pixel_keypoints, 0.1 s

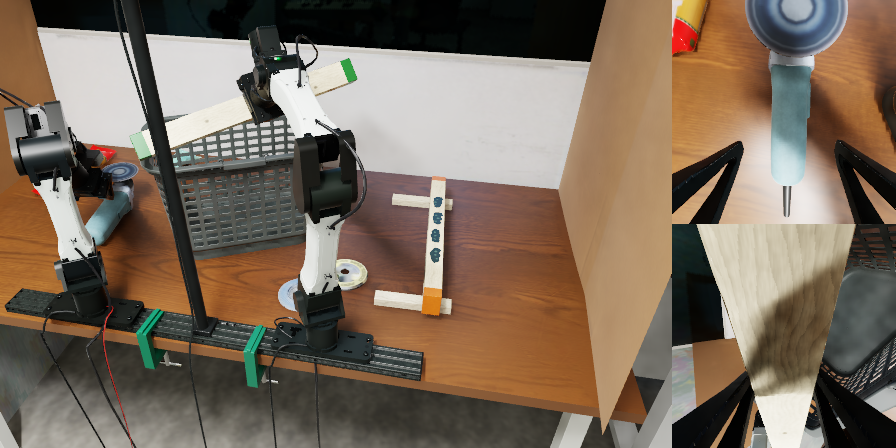R -178 -262 1225, -36 5 93, 38 92 10, 52. L -616 -71 1414, 3 46 89, 100 4 -6, 87. Camera 853, 1 -83 -56

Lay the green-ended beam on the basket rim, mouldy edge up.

R408291506401284507403307507 L238420500279460500240458500
